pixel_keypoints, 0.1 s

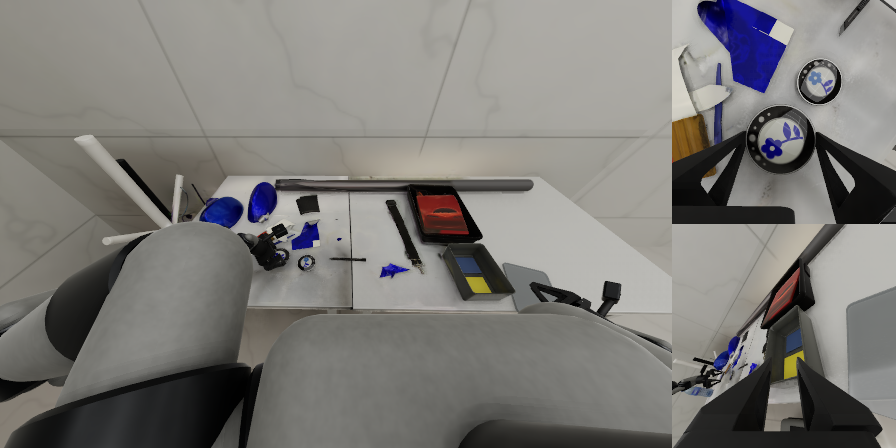R 579 185 543, -31 -49 82, 68 49 55, 30. L -220 121 713, 38 41 83, 58 59 -56, 83. Base. Camera 650, 0 -69 -72

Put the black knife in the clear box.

R748642520687586519692595523 L419533500447560505438535496 B500500500
